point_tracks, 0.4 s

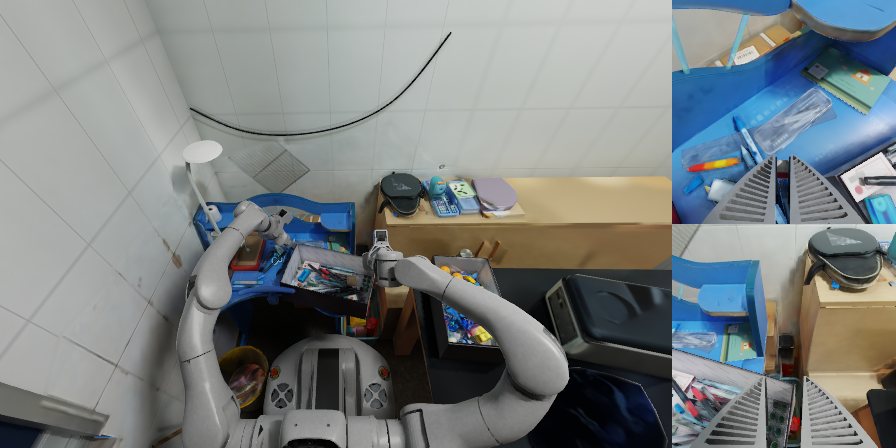R 139 116 1035, 2 2 100, 100 0 -2, 38. L -191 93 1242, 30 37 88, 77 46 -45, 13. Camera 1041, -2 -69 -73
0: (377.8, 258.8, 0.915)
1: (365.6, 255.5, 1.036)
2: (381.5, 255.5, 1.035)
10: (280.1, 236.0, 1.137)
11: (295.6, 246.8, 1.235)
12: (290.4, 243.1, 1.250)

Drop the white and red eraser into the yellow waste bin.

0: (377.8, 258.8, 0.915)
1: (365.4, 255.5, 1.036)
2: (381.7, 255.5, 1.035)
10: (279.5, 234.2, 1.129)
11: (294.6, 244.8, 1.229)
12: (290.4, 241.9, 1.241)
